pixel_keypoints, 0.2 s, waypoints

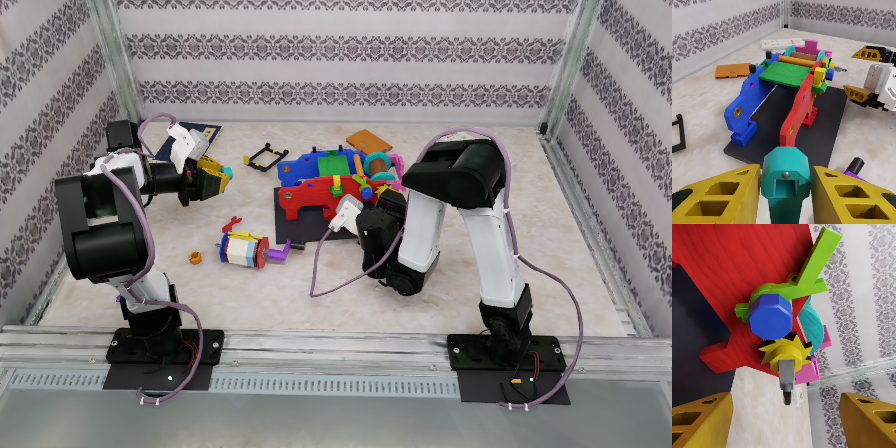R 101 -37 1107, 13 -62 77, 35 -70 -62, 56. L -221 -95 1021, 83 -11 54, 49 61 -62, 24. Camera 820, 0 -73 -69

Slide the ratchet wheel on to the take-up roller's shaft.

R548534492546495491560460494 L324432499388430506384423492
